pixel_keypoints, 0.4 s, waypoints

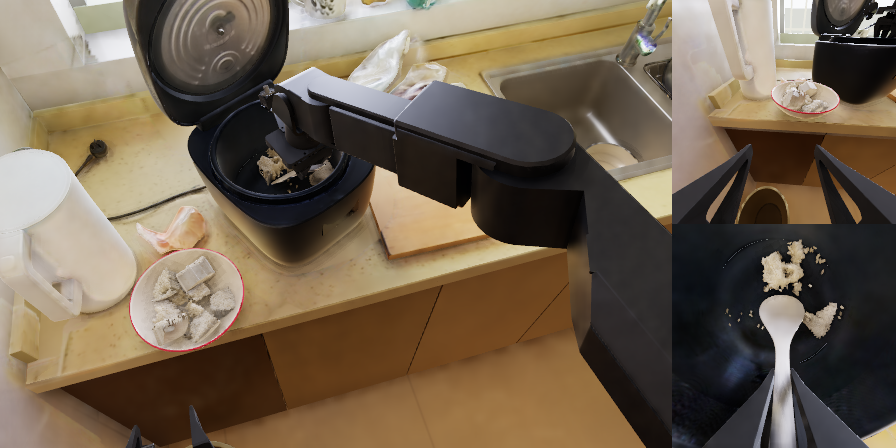R -52 -89 804, -5 50 87, 78 -52 34, 16. L -227 268 643, -33 -62 71, 94 -28 19, 71. Camera 773, 0 -56 -83

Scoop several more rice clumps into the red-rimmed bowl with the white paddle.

R467351505462425509472416502 L338899500362783500297817501
